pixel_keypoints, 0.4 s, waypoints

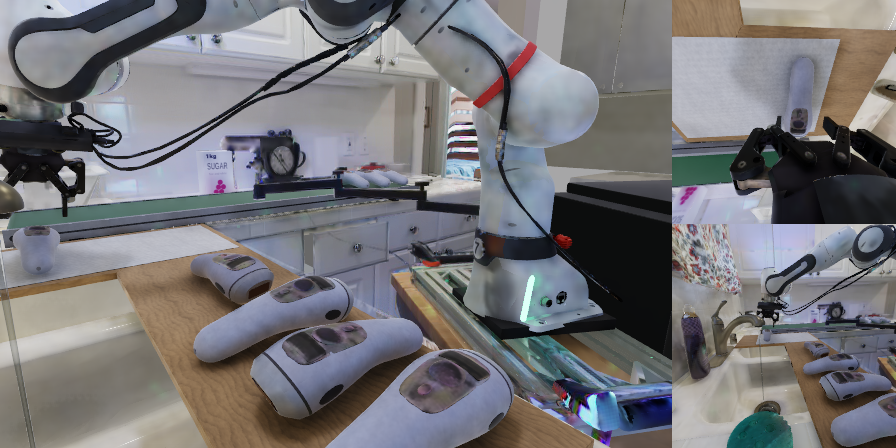R -517 -17 686, -22 90 37, -80 5 -60, 76. Camera 237, 0 -97 -22

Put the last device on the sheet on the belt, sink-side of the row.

R201417512239513513167518509
